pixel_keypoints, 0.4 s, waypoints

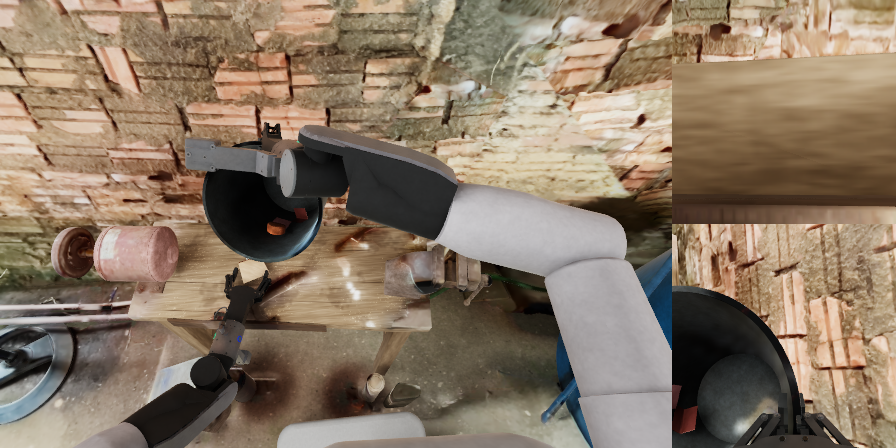R -136 -148 663, -40 -33 85, 15 -94 -30, 6. L -214 127 886, 12 -73 68, -99 -10 6, 70. Camera 837, 0 -54 -84

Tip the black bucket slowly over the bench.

R467344450446362464449347474 L400640500398573500433578500
